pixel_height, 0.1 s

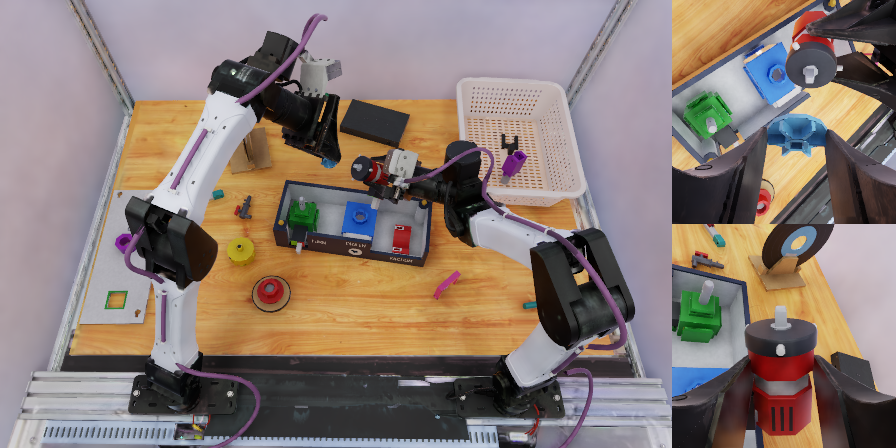R 70 774 562, -91 13 40, 29 -49 82, 44. L -14 706 560, 66 73 21, 68 -46 -57, 44. Camera 974, 0 87 50, 100 0 0

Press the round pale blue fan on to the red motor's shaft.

R370164222508499503456 L336146280504501493456
